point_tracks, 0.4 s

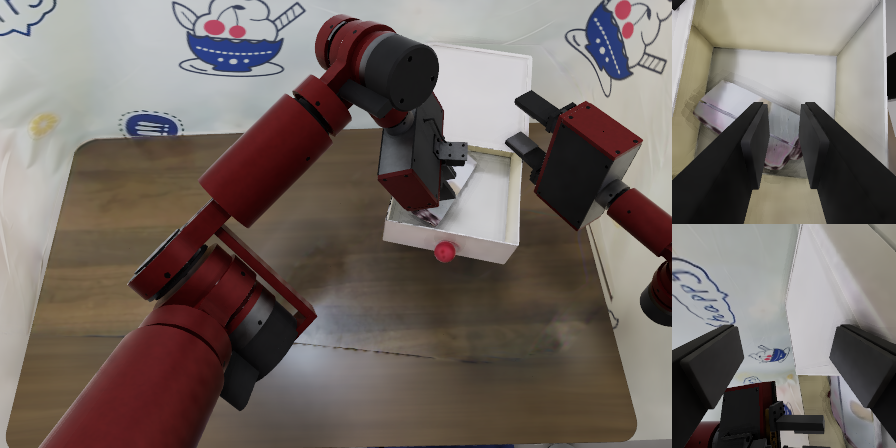R 261 -140 676, -50 -68 54, 13 56 82, 66. L 151 -58 685, 52 43 74, -14 90 -42, 22. Camera 831, -3 -42 -91
0: (591.3, 177.5, 0.611)
1: (530.1, 99.3, 0.641)
2: (518.3, 144.6, 0.711)
10: (408.2, 134.8, 0.596)
11: (442.6, 196.0, 0.676)
12: (443.9, 170.3, 0.694)

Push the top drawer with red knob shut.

0: (590.7, 178.4, 0.613)
1: (529.4, 100.6, 0.642)
2: (517.7, 146.0, 0.713)
10: (409.8, 146.6, 0.552)
11: (447.3, 211.2, 0.630)
12: (449.9, 183.1, 0.647)
